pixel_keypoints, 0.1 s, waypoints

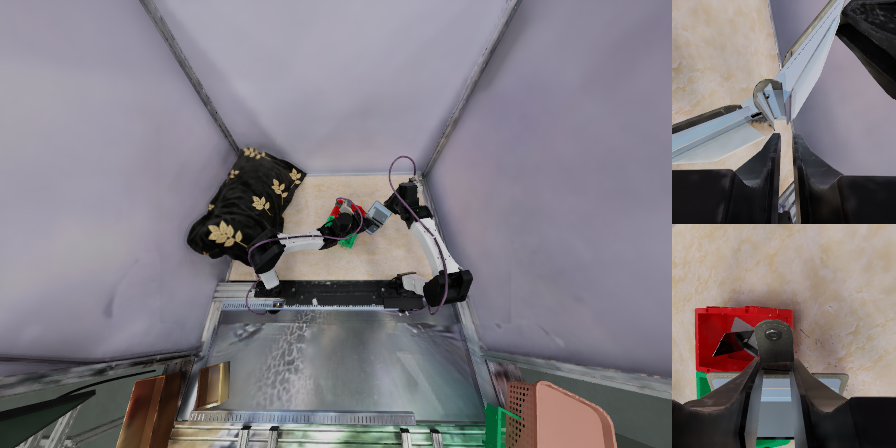R 243 -97 875, -1 -38 92, 82 53 23, 20. L 162 -9 877, 74 -44 51, 43 -27 -86, 8. Camera 972, -4 -49 -87

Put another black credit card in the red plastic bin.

R559481501550468503553471498 L517515511538495496533499511
